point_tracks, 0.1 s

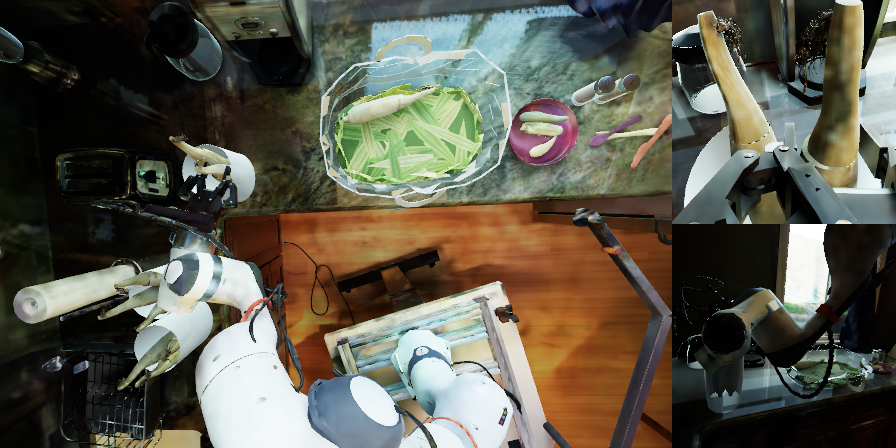R -299 -139 695, 14 -95 28, 99 16 3, 48. Camera 1066, -7 6 -100
0: (203.9, 213.5, 0.662)
1: (203.7, 166.5, 0.694)
2: (230.6, 171.0, 0.696)

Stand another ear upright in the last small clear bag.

0: (204.1, 213.6, 0.661)
1: (202.3, 166.2, 0.694)
2: (233.5, 171.7, 0.697)
